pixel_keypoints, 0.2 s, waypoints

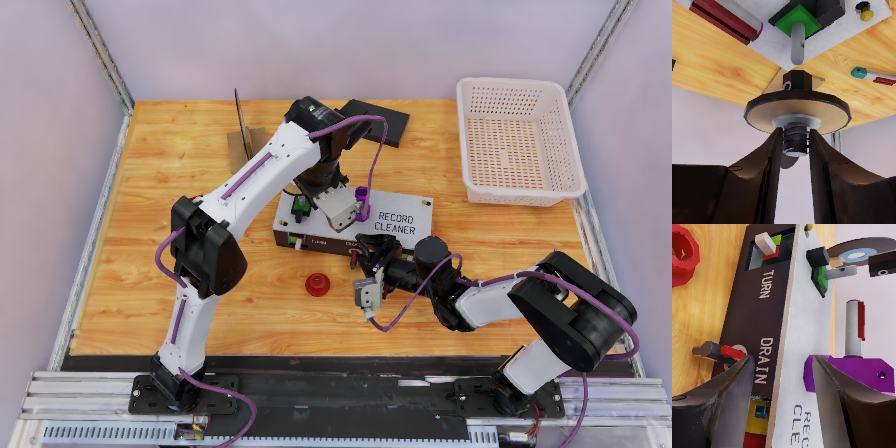R 49 54 978, -86 -22 46, -6 -85 -52, 44. L -69 -93 944, -16 29 94, -79 54 -30, 20. Camera 974, 0 -50 -87

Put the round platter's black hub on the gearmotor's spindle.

R579562500524559502523517498 L473390500463435503471428497
